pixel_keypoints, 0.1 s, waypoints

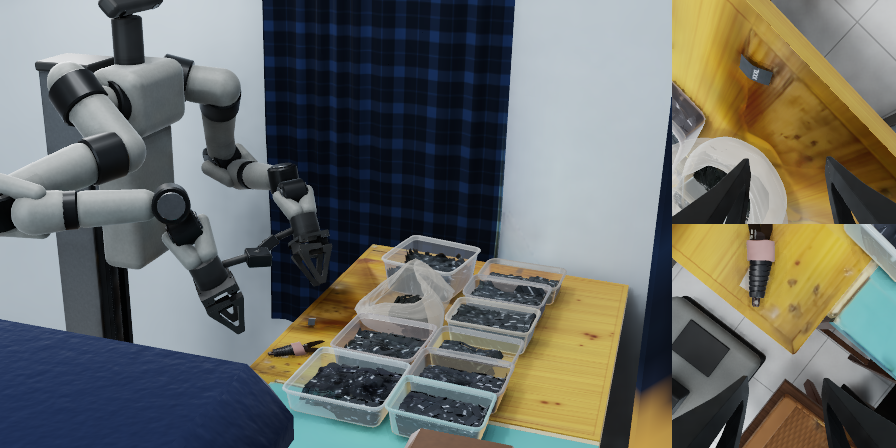R -177 172 1679, 39 82 42, 28 33 -90, 46. L -36 112 1935, 25 96 -10, -26 17 95, 46. Camera 833, 0 -94 -34

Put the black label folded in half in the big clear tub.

R371564500398632501404658499 L462504477480589486483590481
